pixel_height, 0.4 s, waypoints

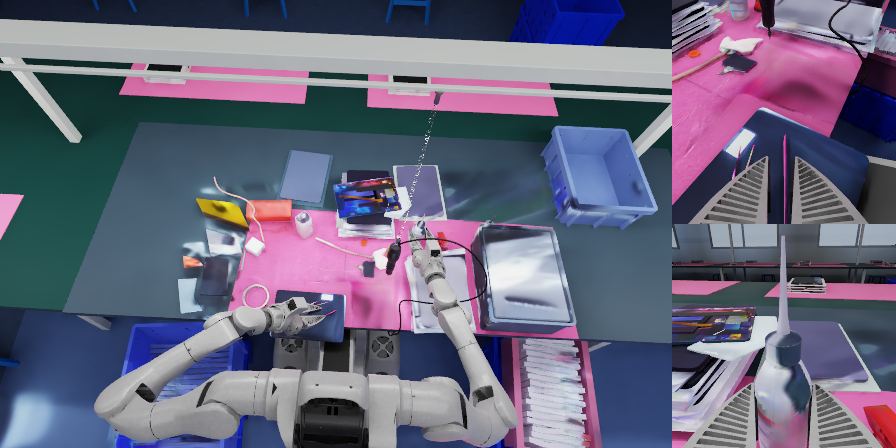R 317 1333 730, -8 35 93, 100 0 8, 51. L -48 1346 419, 63 72 30, 43 0 -90, 21. Camera 1400, 1 87 50, 100 -1 0

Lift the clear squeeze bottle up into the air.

R418231071500500500458 L319314061499500500502
